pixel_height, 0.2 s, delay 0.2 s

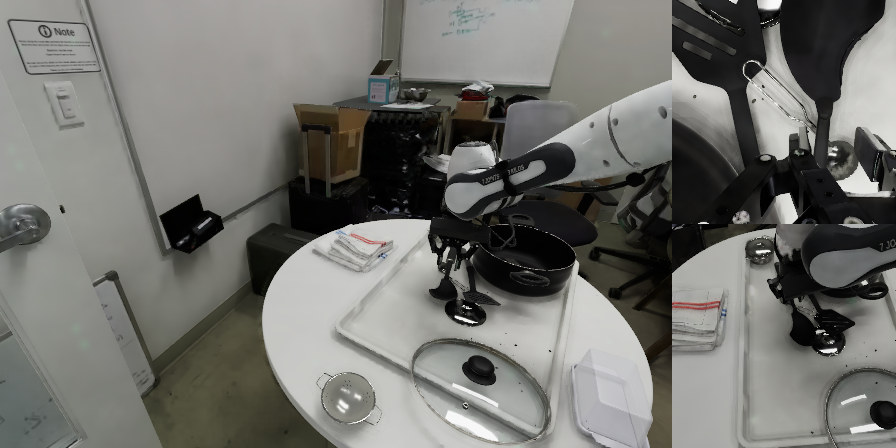R 311 545 783, 0 100 2, -92 -1 38, 38. Camera 598, 0 47 88, 100 1 0

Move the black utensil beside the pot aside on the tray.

R448270036507502496499
